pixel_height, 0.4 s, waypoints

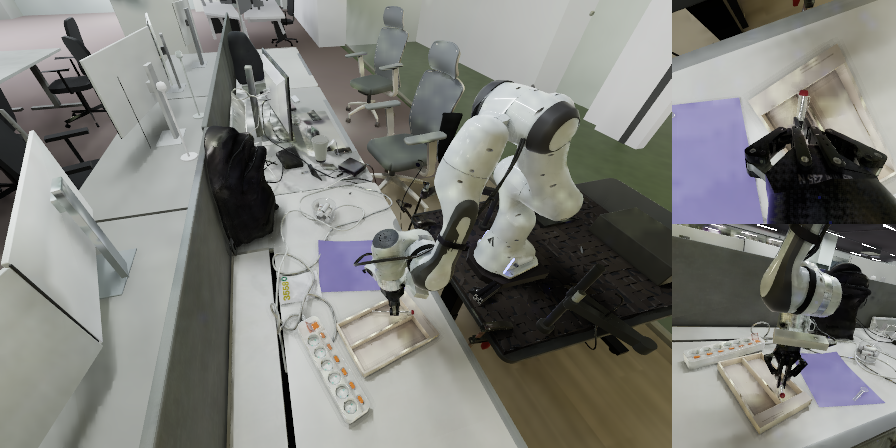R 197 888 528, 21 98 -4, -12 -1 -99, 13. Camera 931, 0 68 73, 100 1 0

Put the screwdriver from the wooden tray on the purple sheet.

R380277064502484519487
